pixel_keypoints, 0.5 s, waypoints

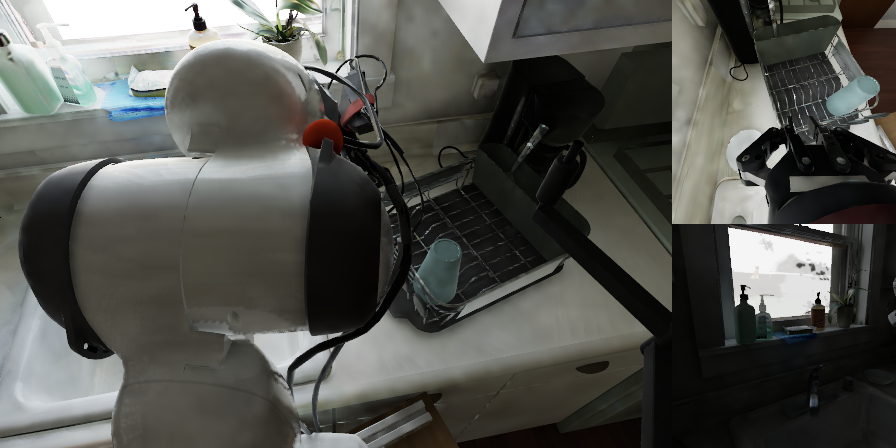R 80 -95 866, 61 42 67, 15 77 -62, 32. Camera 835, 0 -62 -78

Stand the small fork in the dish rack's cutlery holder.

R428433541447476550448504551
